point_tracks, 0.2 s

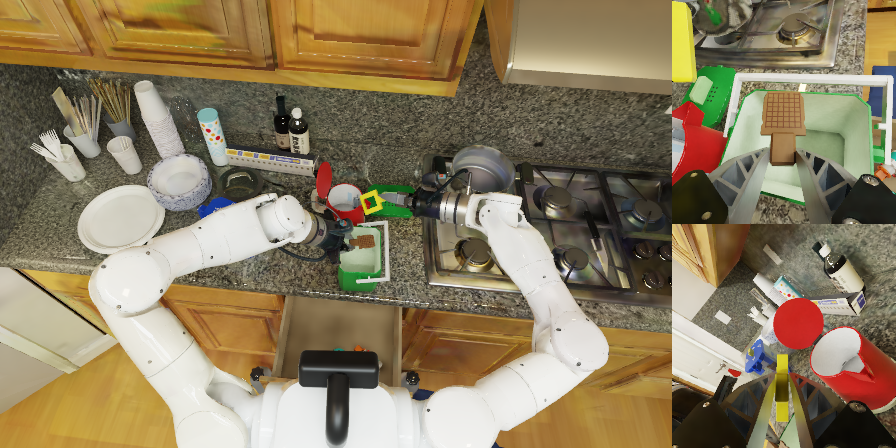R 125 -74 1083, -88 -19 44, 45 -3 89, 10. L 43 51 1107, 58 20 79, 15 93 -34, 19. Camera 1113, 1 -55 -83
0: (427.8, 203.5, 1.030)
1: (381.5, 195.9, 1.070)
2: (385.4, 196.3, 1.096)
10: (325.1, 235.1, 1.012)
11: (353.0, 249.8, 1.100)
12: (350.7, 236.2, 1.113)

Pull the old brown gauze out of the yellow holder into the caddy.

0: (427.8, 203.5, 1.030)
1: (382.1, 196.0, 1.074)
2: (384.7, 196.2, 1.092)
10: (325.1, 238.5, 1.022)
11: (352.1, 249.7, 1.113)
12: (350.9, 242.8, 1.120)
